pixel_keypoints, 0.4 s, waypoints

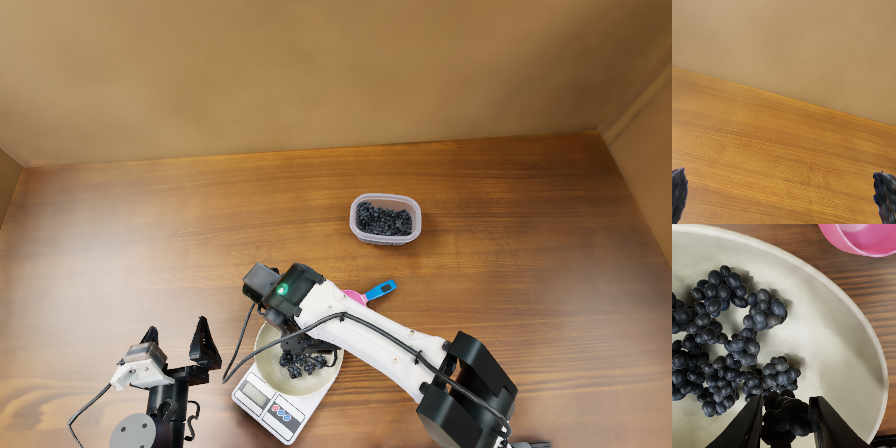R -34 223 733, 9 52 85, 100 -3 -9, 20. L -269 177 667, -10 -84 54, 96 -22 -17, 88. Camera 865, -1 -47 -88

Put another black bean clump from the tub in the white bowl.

R469660500467684503485685505 L334770500372647500315664500
